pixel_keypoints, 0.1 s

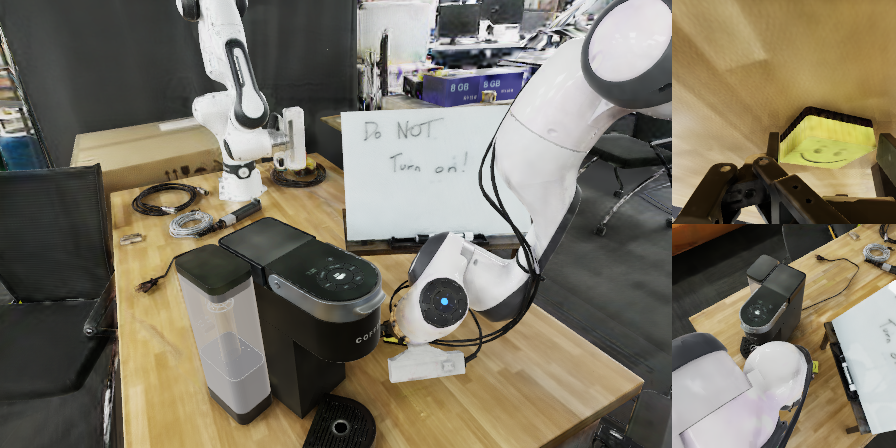R 131 236 911, -6 37 93, -99 9 -10, 72. Camera 669, -4 -87 -48

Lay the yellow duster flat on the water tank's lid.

R572649503572658501549662505
